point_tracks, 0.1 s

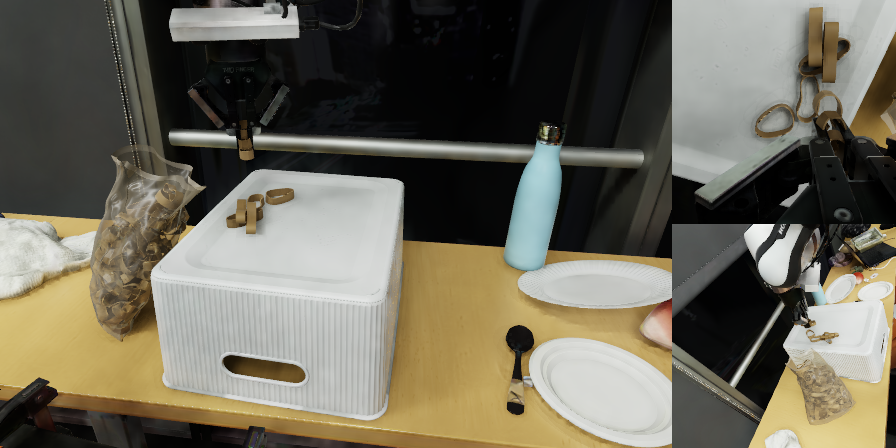R -127 -111 644, 1 89 46, -99 7 -12, 11. Camera 443, 1 -89 -45
0: (236.3, 53.7, 0.589)
1: (256.7, 143.9, 0.646)
2: (234.2, 145.1, 0.642)

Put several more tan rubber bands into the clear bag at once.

0: (206.2, 44.3, 0.577)
1: (223.2, 138.4, 0.629)
2: (209.0, 137.8, 0.631)
